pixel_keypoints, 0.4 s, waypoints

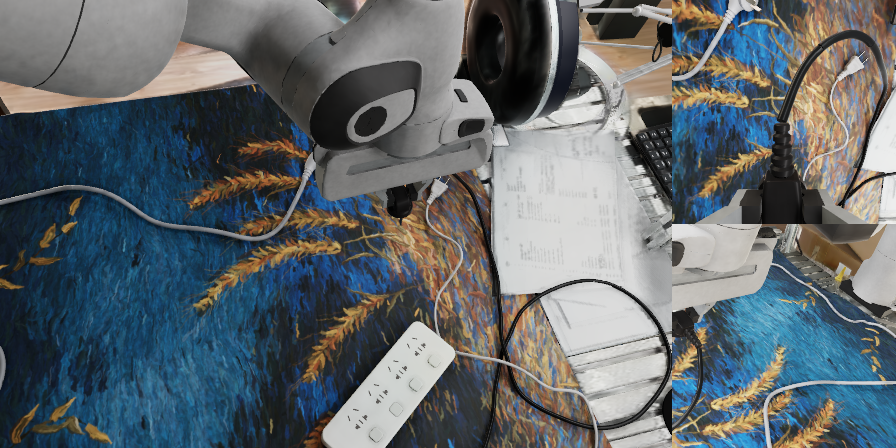R 78 -36 733, 3 61 80, 96 -22 14, 20. Camera 820, 8 -46 -88

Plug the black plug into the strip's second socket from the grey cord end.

R572509383553597408567583411
